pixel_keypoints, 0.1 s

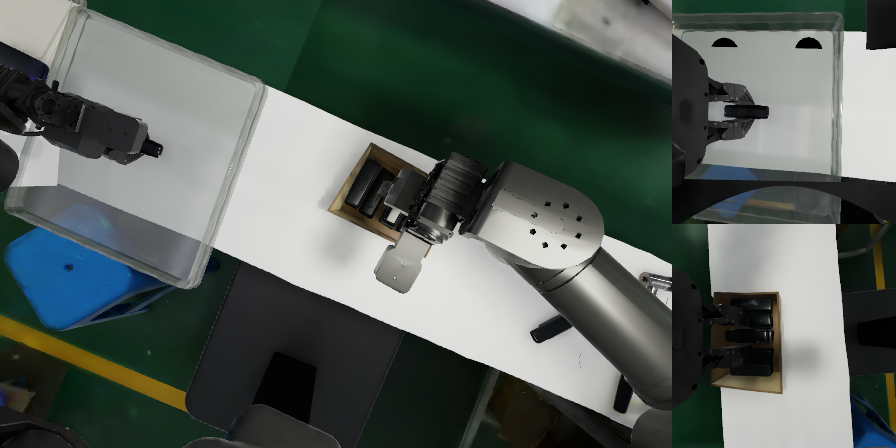R 118 -43 660, 1 -5 100, -88 -47 -1, 34. L -371 -151 679, 1 -5 100, -35 93 5, 28. Camera 718, -1 5 -100

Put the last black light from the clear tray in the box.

R579463489581477491551452491 L256357488298385489302369491
